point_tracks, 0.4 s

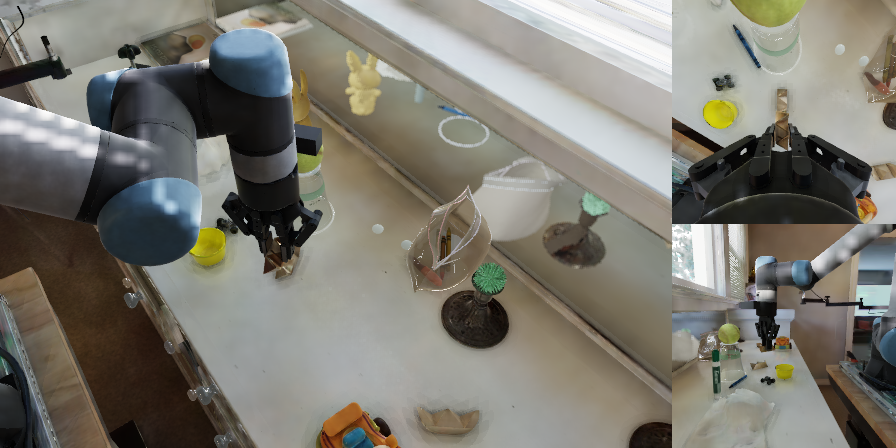R -82 32 711, 0 67 74, 96 20 -19, 19. Camera 629, 0 -68 -74
0: (268.1, 183.6, 0.623)
1: (263.8, 243.9, 0.715)
2: (290.1, 249.8, 0.708)

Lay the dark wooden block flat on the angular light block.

0: (267.1, 183.6, 0.624)
1: (268.8, 245.2, 0.715)
2: (282.6, 248.3, 0.711)
